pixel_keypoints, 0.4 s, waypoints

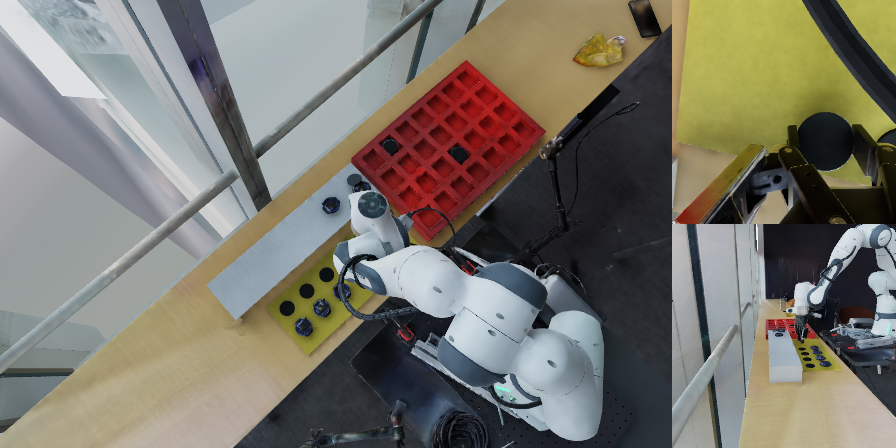R 82 47 1475, 0 27 96, -53 81 -23, 44. Camera 1466, 1 -28 -96

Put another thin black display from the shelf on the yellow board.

R530509509529520505525529511
